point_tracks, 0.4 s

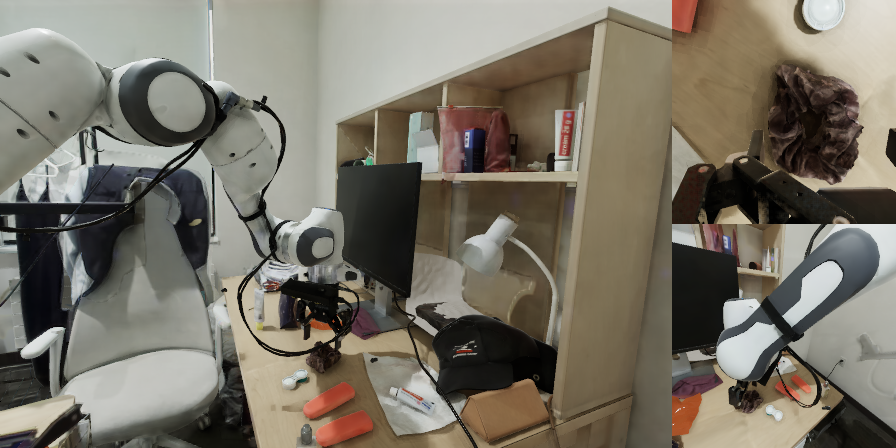R -36 306 837, -4 99 11, -87 -9 49, 88. Camera 461, 2 -99 -13
0: (323.7, 298.6, 0.823)
1: (340.6, 350.1, 0.810)
2: (304.5, 338.6, 0.863)

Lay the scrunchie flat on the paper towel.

0: (324.3, 306.4, 0.830)
1: (341.7, 357.3, 0.818)
2: (306.3, 345.6, 0.873)
